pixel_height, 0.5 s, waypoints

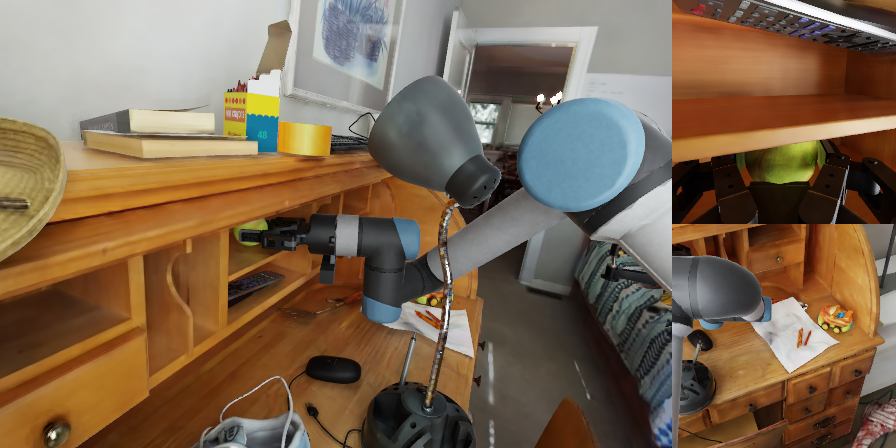R -136 200 648, -100 5 5, -5 0 -100, 60. Camera 645, 2 26 97, 100 -10 0

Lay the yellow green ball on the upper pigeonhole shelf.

R253234437500500500460
